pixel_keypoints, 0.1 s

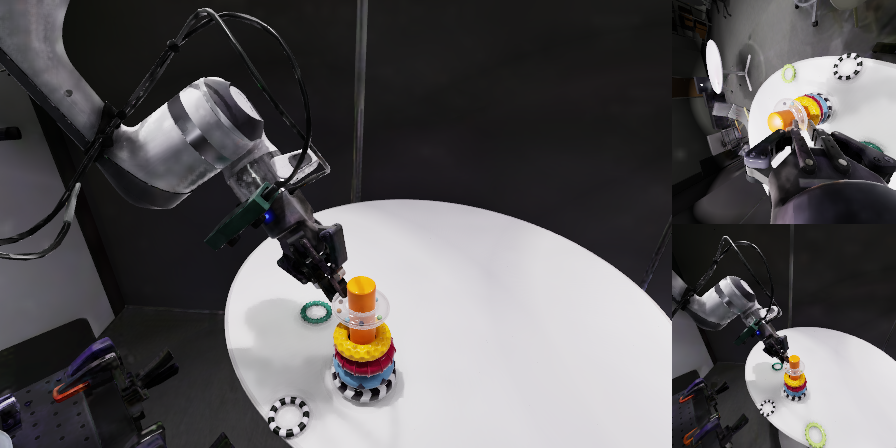R 2 99 528, 56 83 5, -65 40 64, 22. Camera 503, 0 -88 -48

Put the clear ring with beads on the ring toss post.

R464519526514613542505618515
